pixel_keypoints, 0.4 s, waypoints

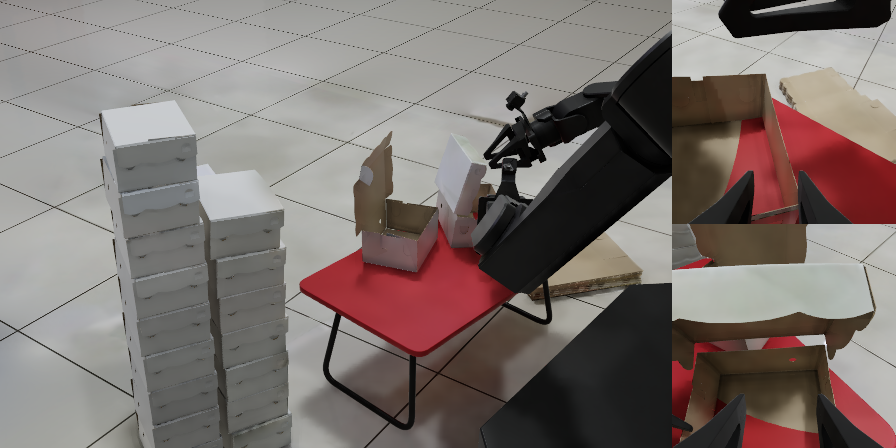R 311 -129 1695, -87 46 16, -9 -48 87, 39. L 322 -30 1650, 12 -16 98, 99 5 -11, 24. Camera 871, -1 -87 -49

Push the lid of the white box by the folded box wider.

R691353497640406496633386499 L671498500677486500657484500
